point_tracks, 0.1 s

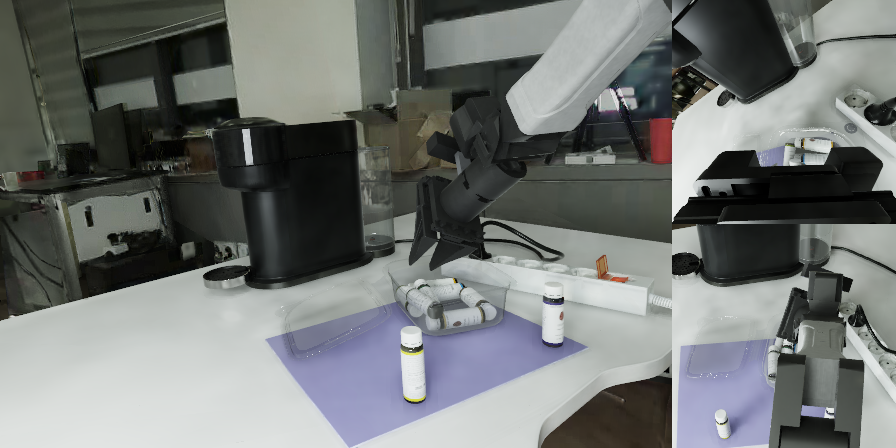R 132 56 672, -41 51 76, 91 25 32, 34. Camera 294, -9 -97 -22
0: (475.8, 219.5, 0.581)
1: (408.8, 257.3, 0.663)
2: (439.3, 265.3, 0.680)

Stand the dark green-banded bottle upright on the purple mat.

0: (474.6, 225.9, 0.586)
1: (407.7, 261.4, 0.669)
2: (438.1, 269.2, 0.686)
